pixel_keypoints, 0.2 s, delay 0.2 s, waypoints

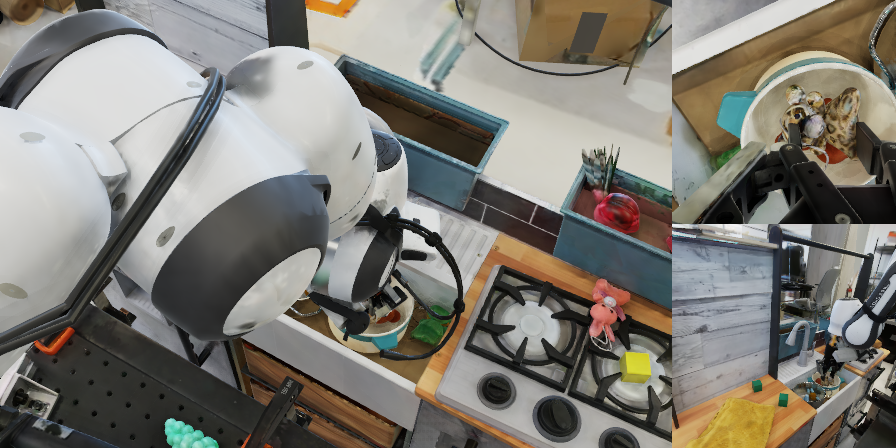R 41 104 1091, 2 53 85, -61 -66 43, 44. Camera 949, 0 -55 -83

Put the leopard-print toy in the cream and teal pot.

R530546499550643493509574505
